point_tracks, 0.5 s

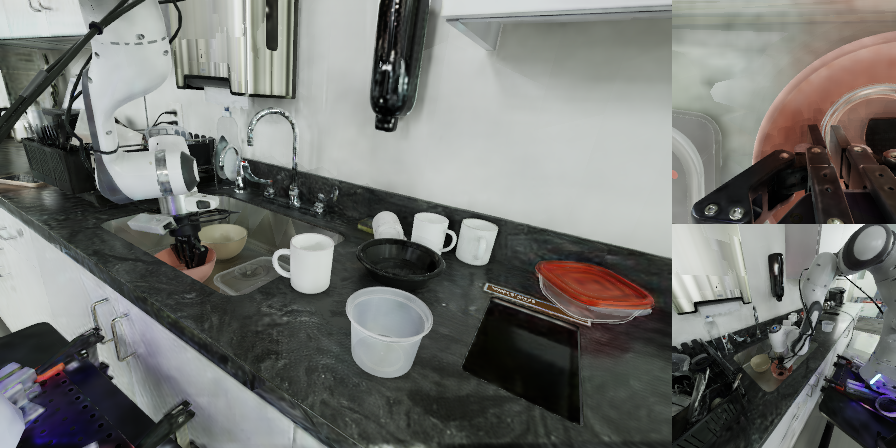R -361 132 850, 8 96 26, -83 -8 56, 9. Camera 490, 8 -93 -36
0: (185.4, 230.7, 0.819)
1: (198.2, 276.6, 0.842)
2: (191.5, 274.7, 0.858)

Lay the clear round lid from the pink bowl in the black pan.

0: (183.9, 205.2, 0.794)
1: (196.0, 253.0, 0.819)
2: (191.3, 252.0, 0.831)
